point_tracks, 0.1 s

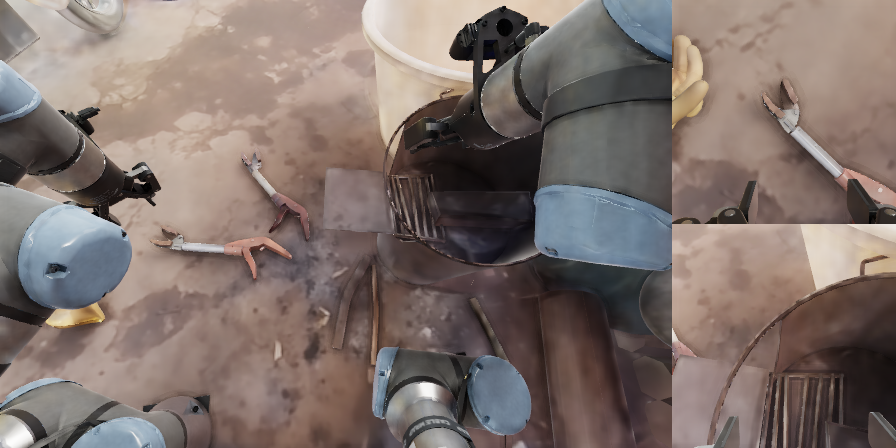R 166 -129 465, -12 0 99, 99 -12 12, 88. L -381 -25 533, -19 31 93, 75 -57 34, 64. Camera 752, 6 -46 -88
0: (483.7, 118.5, 0.346)
1: (405.9, 148.0, 0.459)
2: (467.8, 142.5, 0.471)
10: (94.9, 182.0, 0.421)
11: (155.3, 198.5, 0.547)
12: (111.0, 223.2, 0.519)

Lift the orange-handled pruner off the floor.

10: (148.3, 196.8, 0.520)
11: (188.3, 211.4, 0.645)
12: (162.1, 240.8, 0.609)
